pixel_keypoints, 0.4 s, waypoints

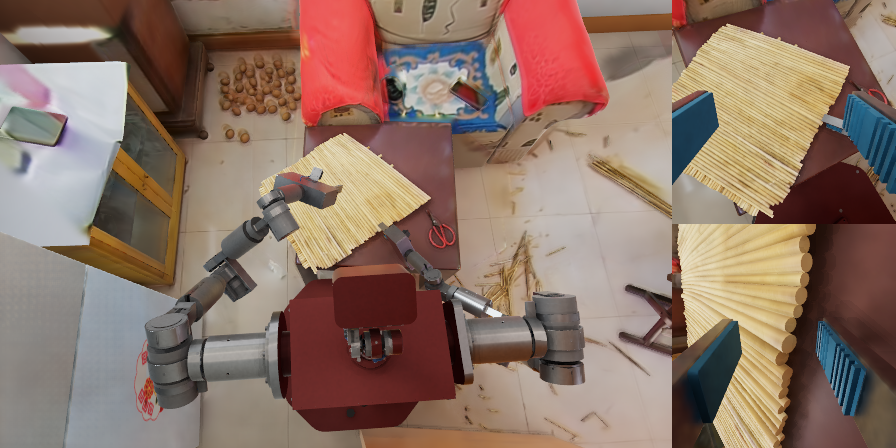R 176 25 1439, -38 -44 81, 46 67 58, 45. L -28 -113 1139, 40 -20 89, 88 35 -31, 73. Camera 1416, -1 -33 -95

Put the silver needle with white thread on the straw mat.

R571533489548509499556523491 L472449499507450498475432500
